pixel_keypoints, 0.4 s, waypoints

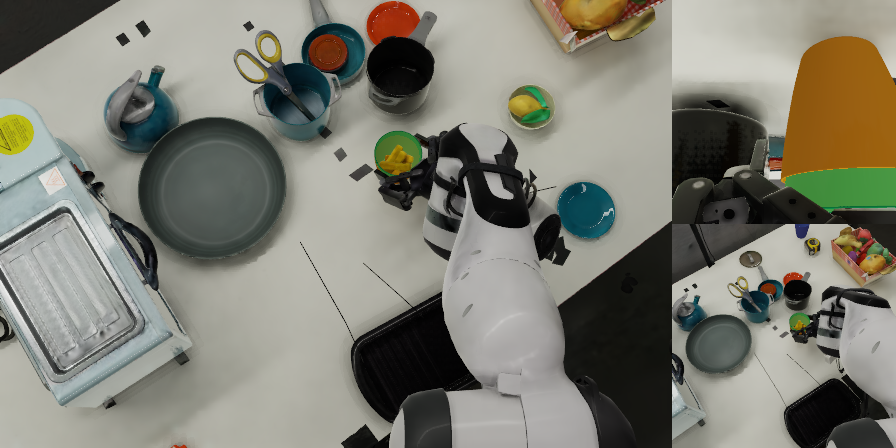R 101 -113 1279, -52 -39 76, -73 66 -17, 87. Camera 1281, 0 -23 -97

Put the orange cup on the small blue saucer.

R606436498583368498539428499
